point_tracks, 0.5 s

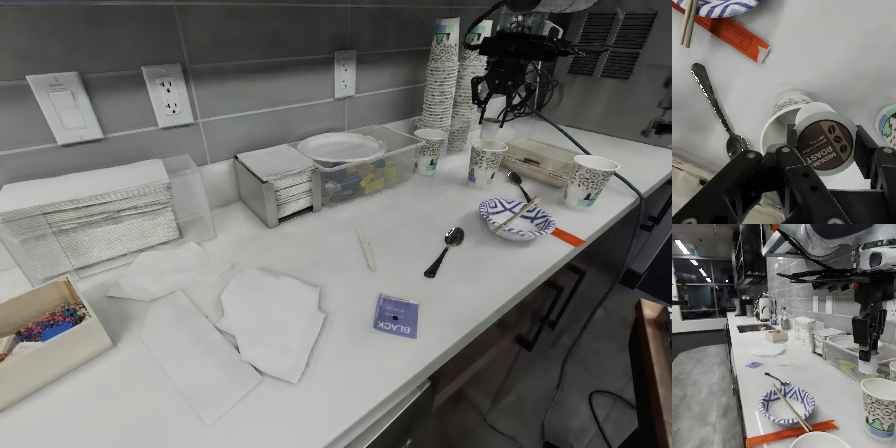R 375 -247 782, -3 83 56, -88 -29 38, 44. Camera 405, 0 -84 -55
0: (508.4, 66.4, 0.715)
1: (506.3, 123.5, 0.770)
2: (478.2, 119.1, 0.794)

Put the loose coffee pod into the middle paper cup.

0: (509.2, 67.7, 0.738)
1: (506.5, 122.5, 0.794)
2: (483.3, 119.6, 0.815)
